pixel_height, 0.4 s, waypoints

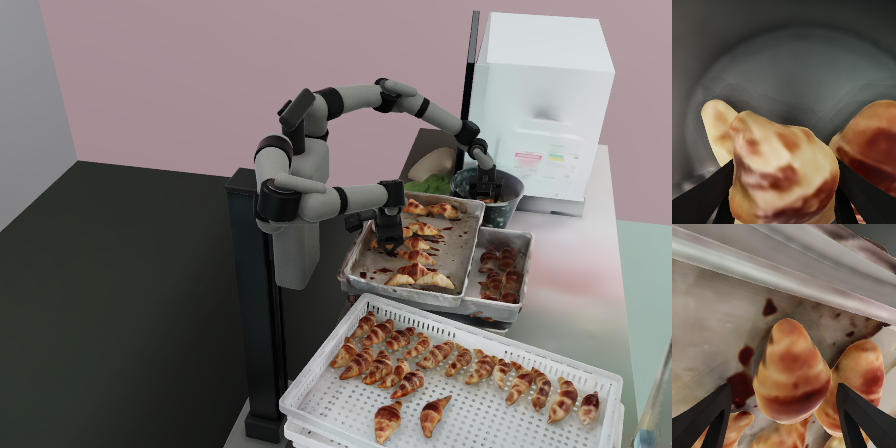R 137 1045 1449, 6 96 29, -8 -28 96, 65. L 472 1164 1804, 5 98 -18, -96 9 26, 53. Base. Camera 1318, 0 56 83, 100 0 0

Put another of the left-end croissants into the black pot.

R388242270500499499478 L485206154501499500517 B500500500
